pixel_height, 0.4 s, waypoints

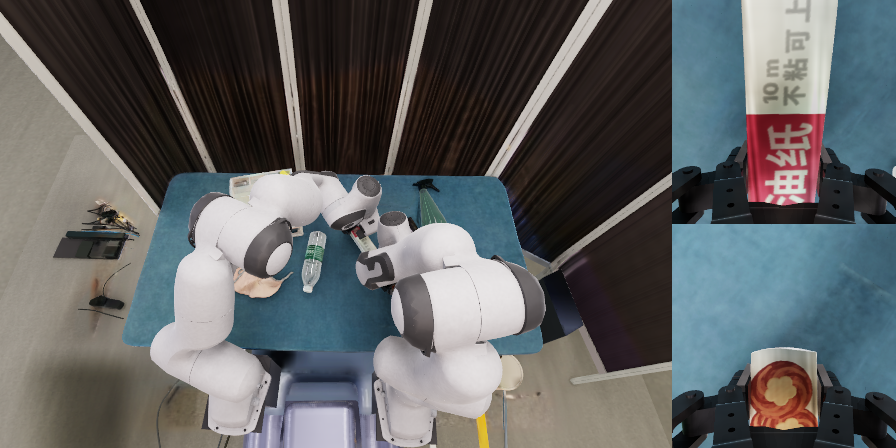R 196 1124 387, 14 96 -24, -86 0 -51, 38. L 65 1127 607, -8 99 13, -86 0 -51, 39. Camera 1187, 0 87 48, 100 0 0

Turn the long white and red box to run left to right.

R410279069500450500462 L345240066499451500461
